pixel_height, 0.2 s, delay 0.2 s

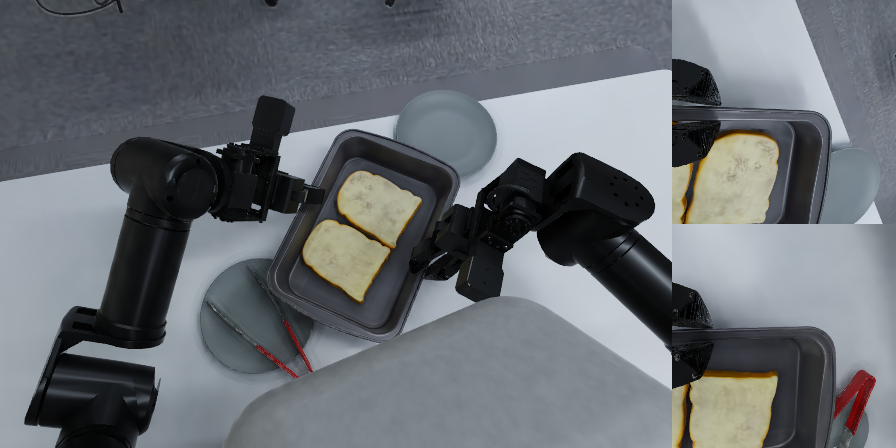R 143 792 184, -36 92 -17, -88 -27 40, 13. L -41 793 331, 39 86 33, 88 -25 -40, 14. Camera 873, 0 95 32, 100 0 0

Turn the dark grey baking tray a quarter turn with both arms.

R428274079499486499487 L312205081500487500486
